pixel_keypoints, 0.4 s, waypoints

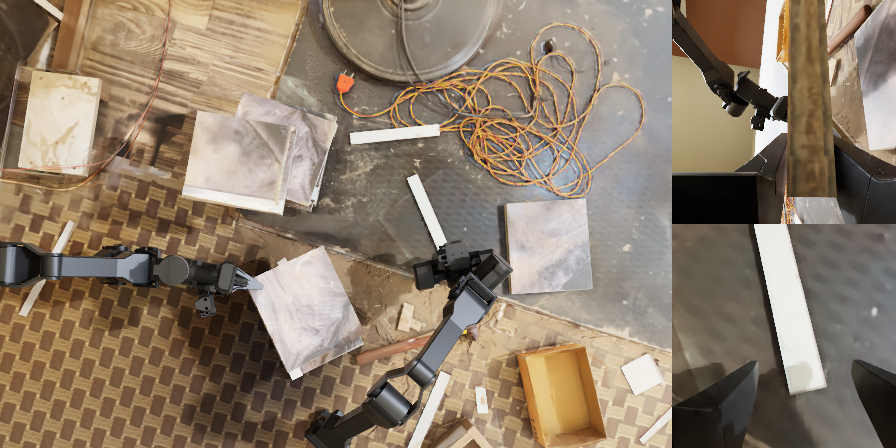R 260 72 1494, -9 -44 89, 98 -20 0, 56. L -168 133 1366, 96 23 18, -21 15 96, 17. Camera 1537, 0 -6 -100

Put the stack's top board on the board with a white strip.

R624586500593551500628540500 L371576547423594547425593561
